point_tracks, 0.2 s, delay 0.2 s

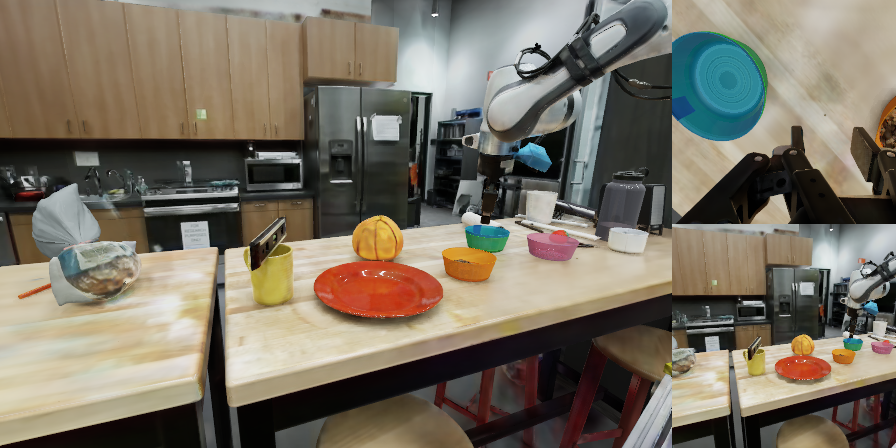R 381 -19 798, 5 89 44, -43 42 -80, 40. Camera 299, -1 -97 -24
0: (493.9, 170.5, 0.745)
1: (486.5, 211.8, 0.822)
2: (485.3, 221.3, 0.774)

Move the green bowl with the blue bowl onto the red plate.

0: (493.1, 178.0, 0.796)
1: (488.0, 214.9, 0.875)
2: (488.2, 225.2, 0.827)
